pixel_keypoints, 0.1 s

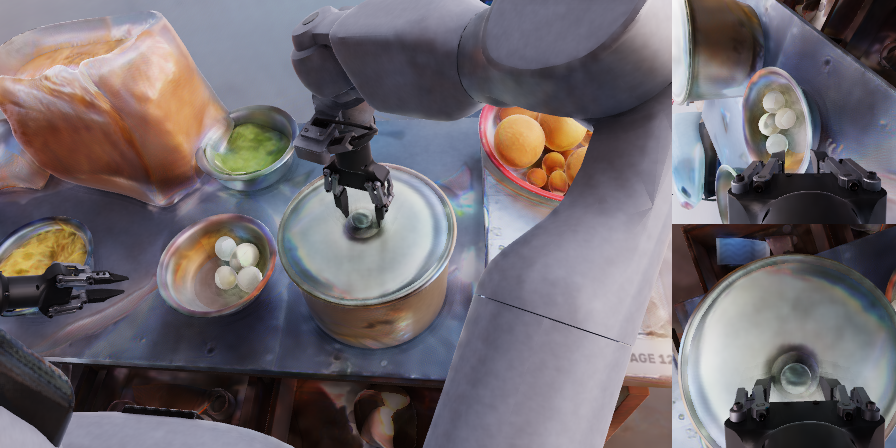R 42 -10 839, 14 62 77, -89 -26 37, 55. L -363 103 907, 73 1 68, -43 78 45, 29. Camera 856, -15 -60 -78

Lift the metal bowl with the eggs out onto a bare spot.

R518409500555502496500480504 L206599499281609501289573498
